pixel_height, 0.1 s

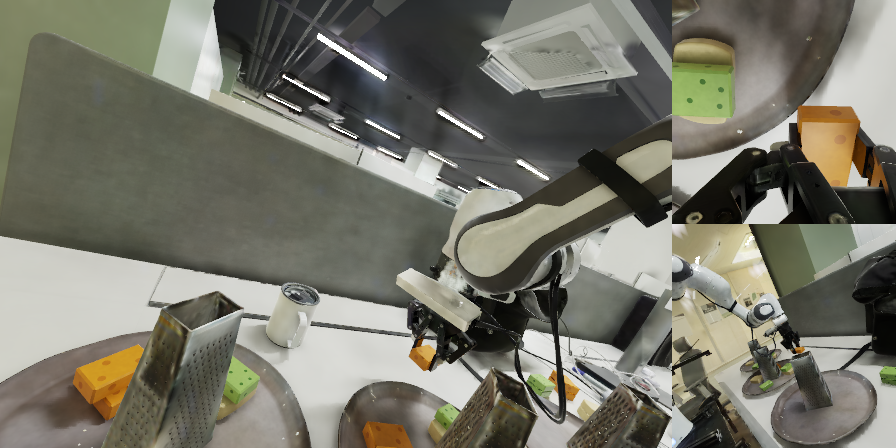R 293 263 481, 12 99 11, -62 -1 78, 41. Camera 346, 6 16 99, 93 -36 0

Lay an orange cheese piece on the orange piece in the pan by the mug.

R424363091498505499459
